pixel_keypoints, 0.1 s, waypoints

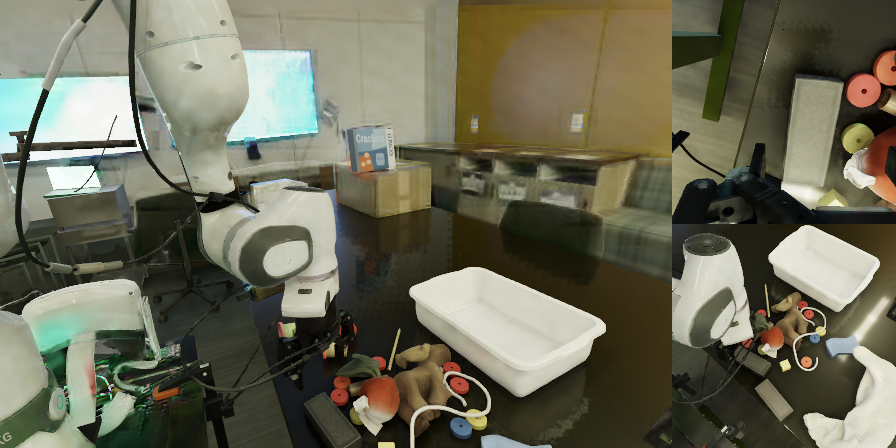R -29 276 604, 5 96 29, 79 -21 58, 88. Camera 555, -7 -95 -30

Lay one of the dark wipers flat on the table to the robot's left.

R484649505464755509512713503
